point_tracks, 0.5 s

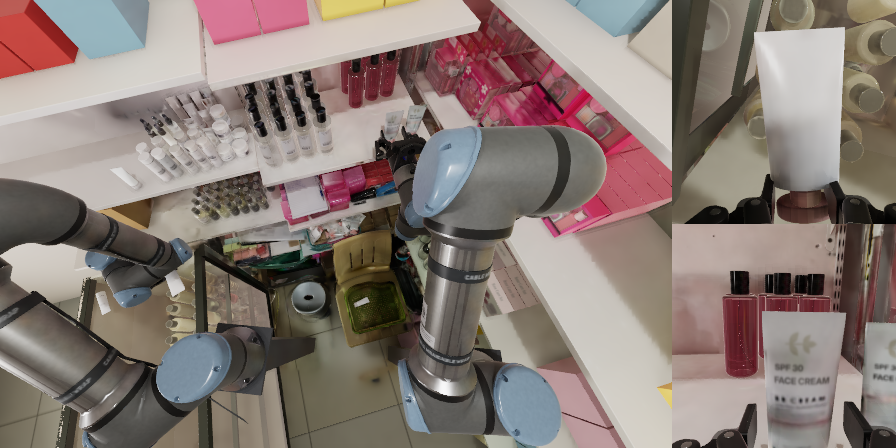R 174 -284 771, -12 -86 50, 99 -16 -2, 63. L -658 183 991, -1 30 95, -86 48 -16, 37. Camera 650, -6 -41 -91
0: (402.3, 160.2, 0.711)
1: (379.0, 134.1, 0.772)
2: (405.7, 129.7, 0.770)
10: (148.8, 265.8, 0.876)
11: (163.0, 273.8, 0.986)
12: (177.0, 266.4, 0.996)

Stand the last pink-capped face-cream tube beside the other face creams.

0: (402.3, 160.2, 0.711)
1: (379.0, 134.1, 0.772)
2: (405.8, 129.7, 0.770)
10: (149.1, 267.2, 0.873)
11: (167.8, 272.7, 0.986)
12: (172.8, 270.0, 0.990)
